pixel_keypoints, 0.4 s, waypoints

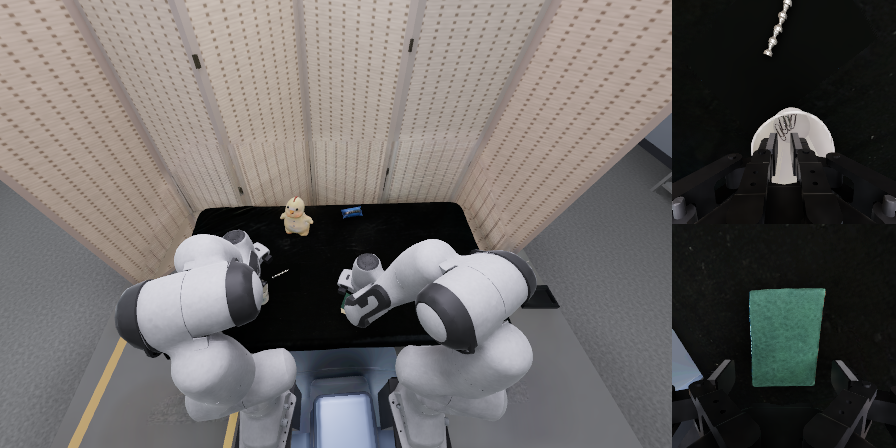R 94 321 1086, -1 63 78, 39 -71 58, 85. L -317 245 1096, -1 63 78, 82 45 -35, 13. Camera 1109, 1 -63 -78

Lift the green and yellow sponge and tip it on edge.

R526599502519635505527604499 L411559445423586450414578451
